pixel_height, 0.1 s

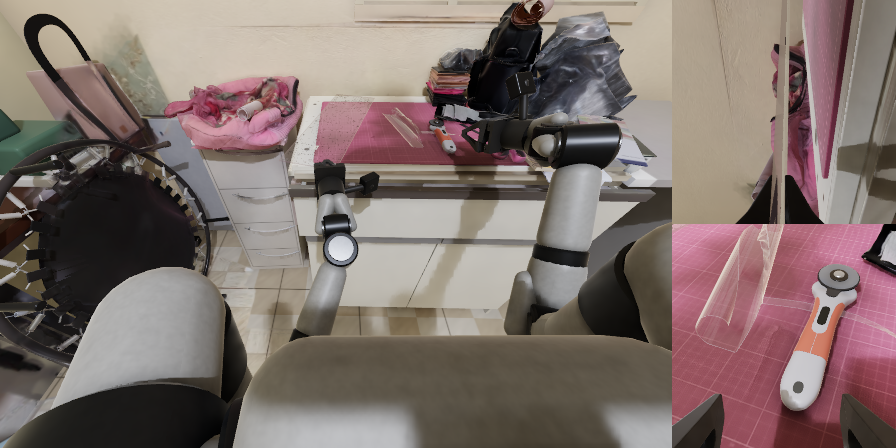R 334 255 553, -31 35 88, 94 0 34, 52. L -22 321 516, -12 -4 99, 0 100 4, 3. Base. Camera 346, 0 72 69, 100 0 0

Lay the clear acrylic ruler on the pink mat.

R475132091500500500501 L338165019499492500497 B500500500
